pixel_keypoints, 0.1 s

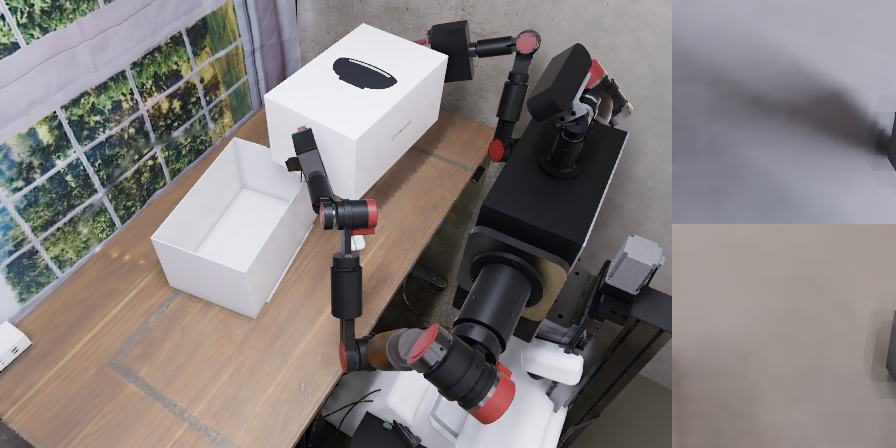R 192 -435 1452, -91 0 42, 27 76 59, 63. L -65 -180 1241, -16 -56 81, -27 -76 -59, 62. Camera 1190, 0 -65 -76

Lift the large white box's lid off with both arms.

R621243500573233501579273498 L482415504472355505482397502
